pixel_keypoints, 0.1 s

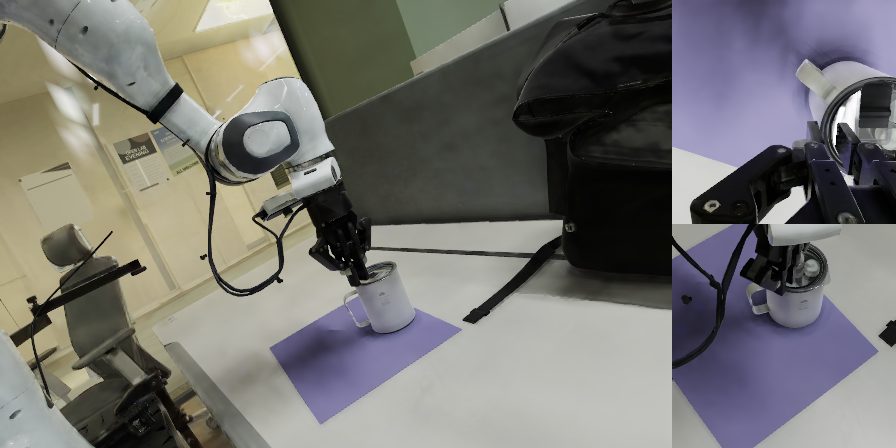R 38 91 739, 37 91 19, 68 -41 60, 19. Camera 364, -38 -90 -20

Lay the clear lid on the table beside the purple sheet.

R496492503514594502531575506
